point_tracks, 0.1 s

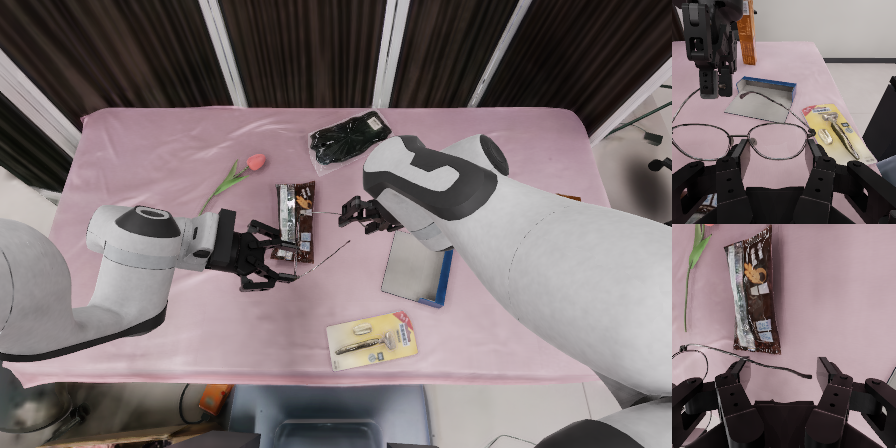R 44 2 793, -55 31 77, 83 24 50, 60. L -91 75 740, 88 21 43, -2 91 -41, 50. Camera 866, 2 -40 -92
0: (396.0, 205.0, 0.700)
1: (341.3, 220.2, 0.773)
2: (372.1, 229.2, 0.813)
10: (227.7, 251.2, 0.688)
11: (288.0, 279.9, 0.725)
12: (290.7, 245.7, 0.754)

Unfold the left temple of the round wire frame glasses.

0: (397.0, 212.6, 0.692)
1: (341.8, 228.6, 0.765)
2: (373.1, 237.8, 0.804)
10: (228.9, 252.5, 0.688)
11: (289.8, 271.5, 0.733)
12: (291.1, 256.9, 0.745)
